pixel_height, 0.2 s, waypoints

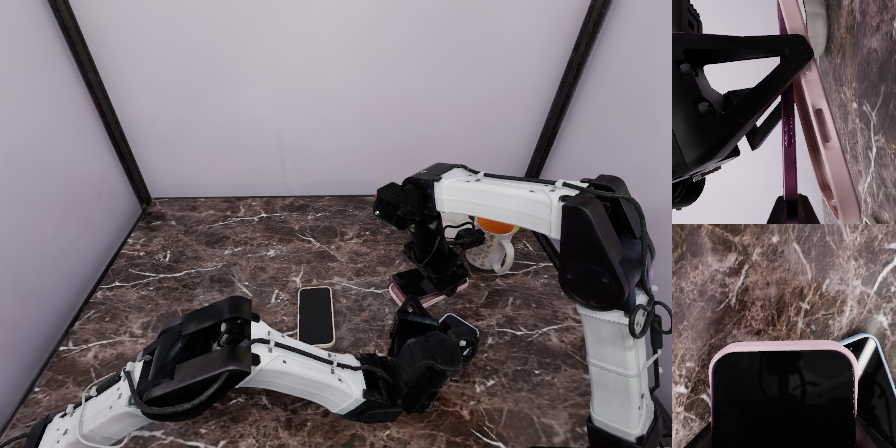R 201 562 496, 32 94 13, 42 -2 -91, 75. L 134 550 425, 16 10 98, -12 99 -8, 8. Camera 666, -1 64 76, 100 1 0

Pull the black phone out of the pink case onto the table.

R438280100499500500481 L410302121501496495492
